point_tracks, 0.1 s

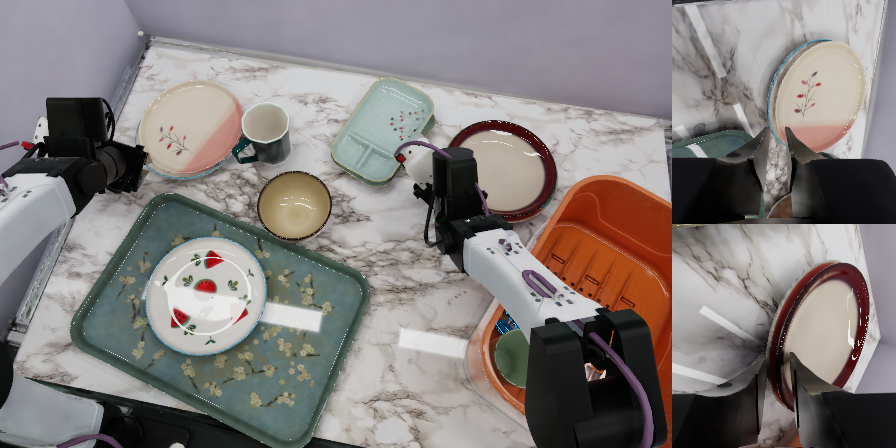R 229 -61 798, 16 -43 89, 66 -62 -43, 25. L -347 -106 762, -23 -26 94, 36 -92 -17, 18. Camera 751, -1 -36 -93
0: (466.1, 218.4, 0.691)
1: (450.0, 198.9, 0.807)
2: (469.0, 183.0, 0.788)
10: (123.9, 174.3, 0.650)
11: (142.9, 153.9, 0.759)
12: (136.9, 174.1, 0.766)

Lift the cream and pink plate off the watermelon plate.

0: (467.1, 221.3, 0.689)
1: (454.7, 200.2, 0.801)
2: (463.0, 193.0, 0.794)
10: (127.8, 173.9, 0.657)
11: (146.1, 153.8, 0.766)
12: (140.3, 173.4, 0.772)
